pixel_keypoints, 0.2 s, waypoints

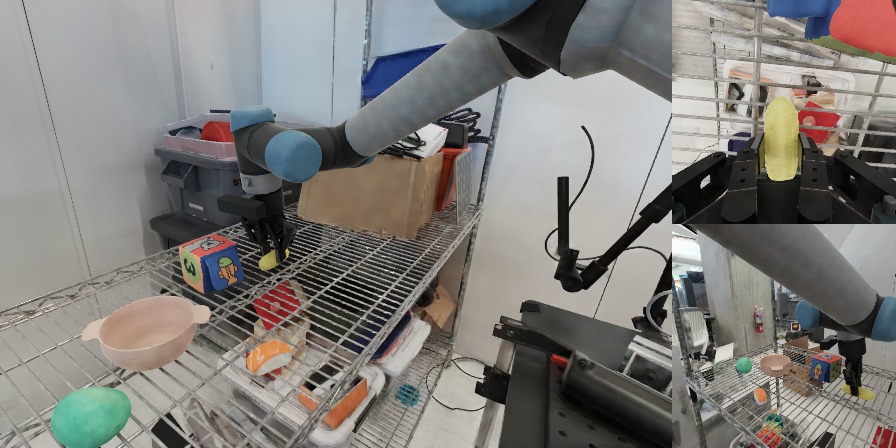R -137 62 732, 4 86 50, -89 -20 41, 29. Camera 358, 4 -93 -36

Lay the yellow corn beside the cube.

R430470502450549497426539506
